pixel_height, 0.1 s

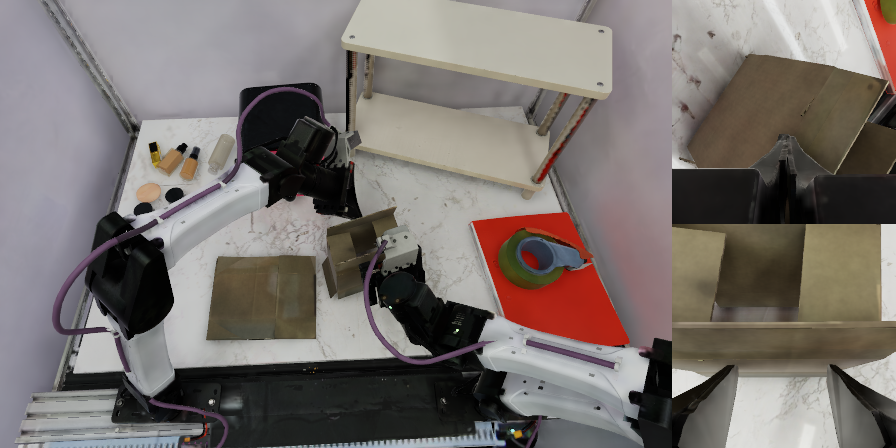R 71 733 326, -29 40 87, 95 -2 33, 62. L 26 688 425, 68 70 21, 71 -56 -42, 0. Camera 858, -2 86 51, 100 2 0

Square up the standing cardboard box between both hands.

R377264139503496504500 L360227166497498500500
